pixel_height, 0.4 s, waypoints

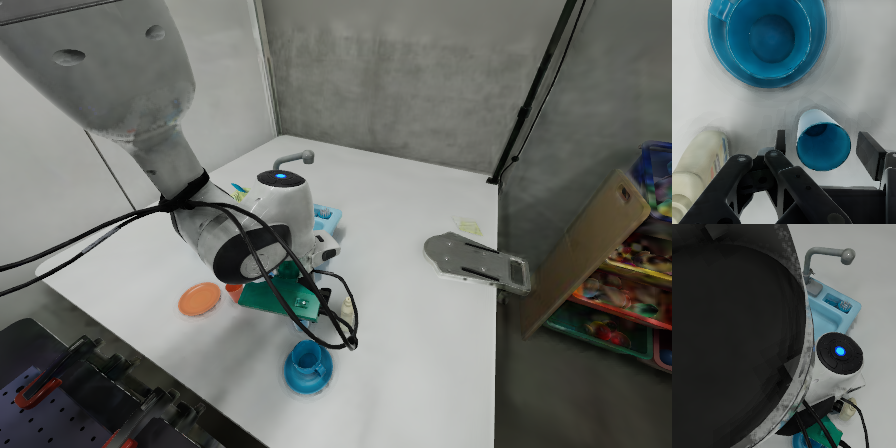R -82 520 319, -1 100 -3, -97 0 23, 63. Camera 564, 0 63 78, 100 0 0

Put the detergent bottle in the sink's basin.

R297309071503499499499
